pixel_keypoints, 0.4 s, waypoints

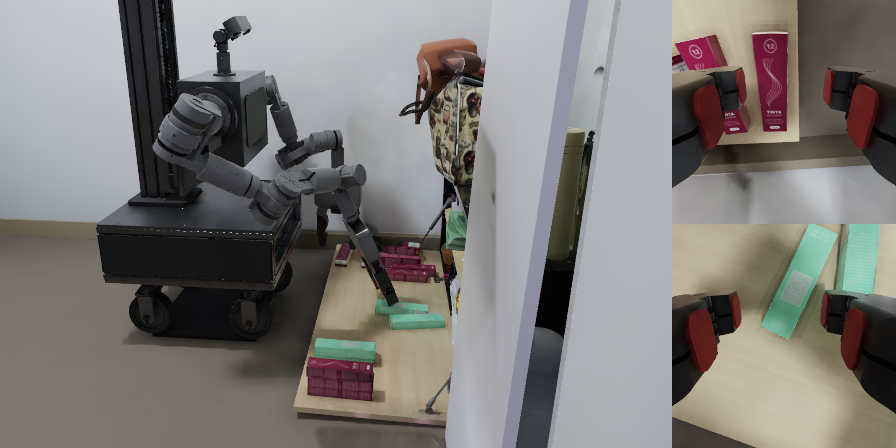R 167 229 1998, 39 82 42, 24 35 -91, 106. L 9 76 2369, 0 86 51, -97 -11 20, 106. Camera 973, 0 -94 -34

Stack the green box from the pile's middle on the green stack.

R535580510544610507554633511 L502489500488525499517531500
